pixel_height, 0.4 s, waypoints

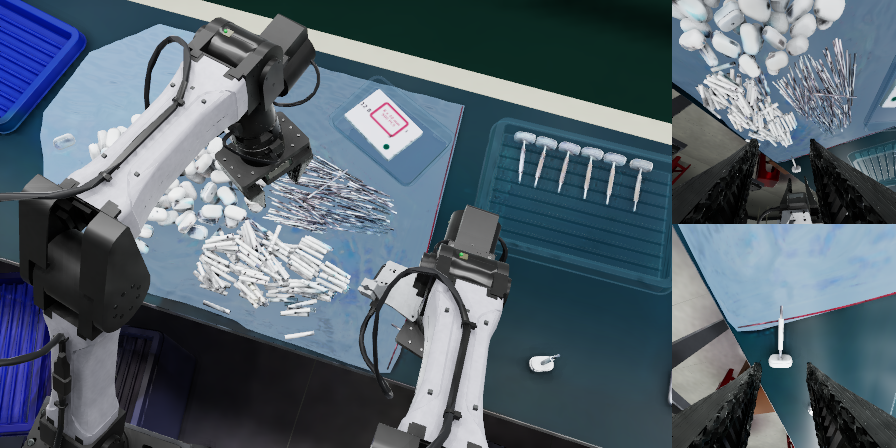R 125 831 161, 0 100 -2, 56 2 83, 47. L -80 763 344, 10 98 -15, 78 1 62, 53. Camera 890, 0 93 36, 100 0 0

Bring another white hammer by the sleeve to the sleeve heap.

R426334050493501489496 L277187125504509502501
